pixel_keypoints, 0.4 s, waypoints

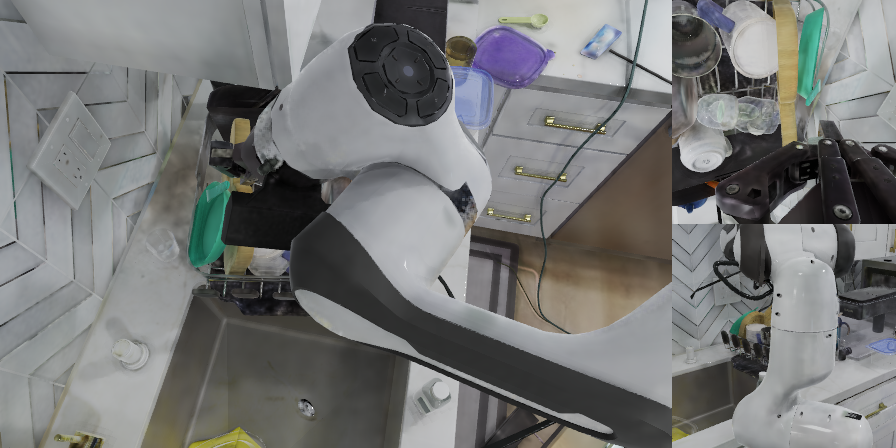R -111 -60 589, -44 10 89, -89 -13 -43, 0. Camera 814, 1 -45 -89

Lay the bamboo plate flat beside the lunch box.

R440472636436495626392488601
